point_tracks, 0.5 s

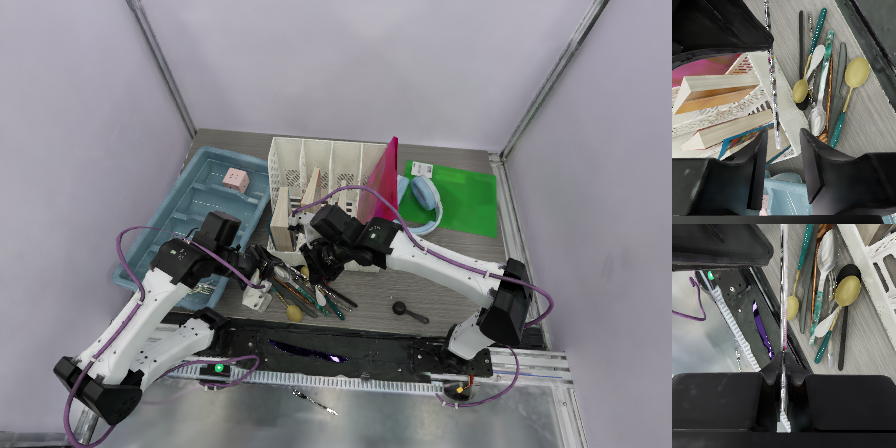R -54 128 825, -63 33 70, 52 -49 70, 3. L -145 106 829, 73 31 61, -49 85 16, 32. Camera 978, 2 -51 -86
0: (346.4, 265.5, 0.741)
1: (310.4, 281.1, 0.817)
2: (315.9, 275.2, 0.833)
10: (228.5, 256.1, 0.757)
11: (269.9, 277.9, 0.834)
12: (280.1, 259.6, 0.825)

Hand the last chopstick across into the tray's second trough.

0: (346.4, 265.5, 0.741)
1: (310.8, 280.7, 0.818)
2: (315.5, 275.6, 0.832)
10: (240.1, 256.7, 0.774)
11: (280.4, 276.1, 0.853)
12: (289.6, 257.7, 0.844)
